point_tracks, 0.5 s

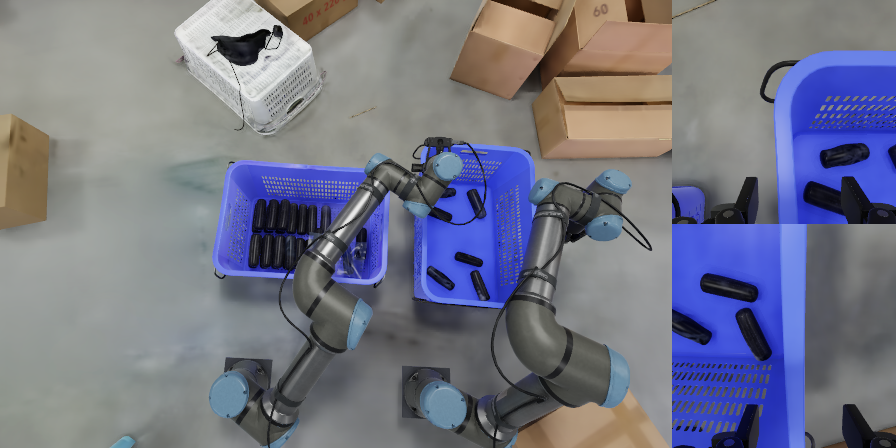R 695 64 1219, -9 56 83, 99 9 4, 58. L 323 -191 1287, 10 -14 99, 99 6 -9, 58. Camera 1549, -1 -27 -96
0: (570.4, 223.1, 1.120)
1: (536.6, 242.4, 1.217)
2: (559.6, 244.6, 1.221)
10: (435.2, 168.5, 1.169)
11: (440.8, 169.3, 1.284)
12: (418.0, 168.3, 1.291)

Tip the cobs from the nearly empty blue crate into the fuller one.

0: (556.5, 229.9, 1.178)
1: (527.2, 248.0, 1.276)
2: (545.6, 249.6, 1.279)
10: (429.1, 173.3, 1.233)
11: (433.2, 173.2, 1.349)
12: (415.0, 172.6, 1.355)
